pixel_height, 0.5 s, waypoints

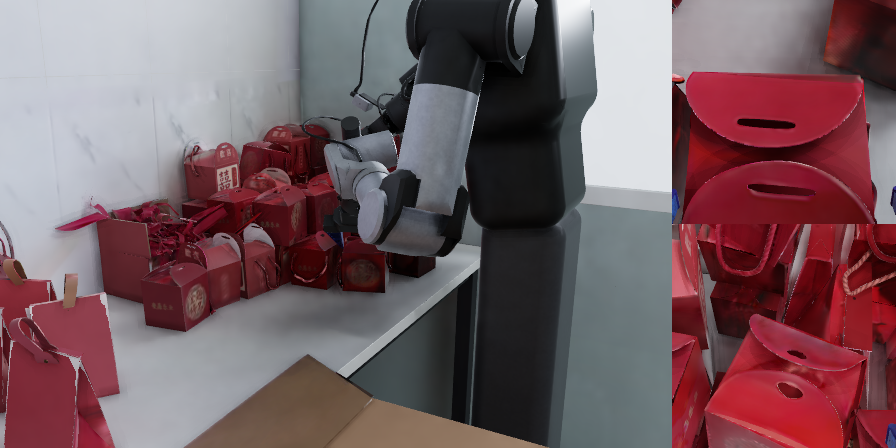R 31 238 1519, -73 58 36, 41 -4 91, 103. L 63 384 1286, 9 74 66, 99 0 -13, 99. Camera 483, 0 25 97, 100 0 0

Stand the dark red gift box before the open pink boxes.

L368255066500500500499
